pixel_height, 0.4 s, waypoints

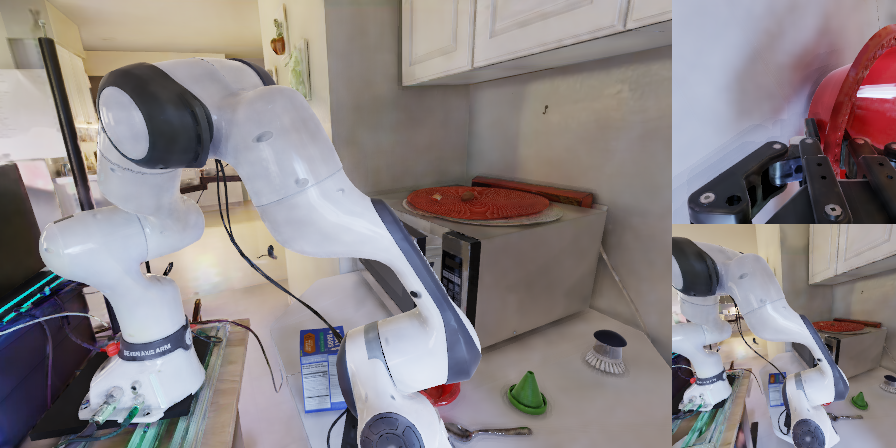R 142 526 523, 29 58 76, 21 -81 54, 16. Camera 551, -1 28 96, 100 5 0

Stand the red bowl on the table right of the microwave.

R420400027500500500510
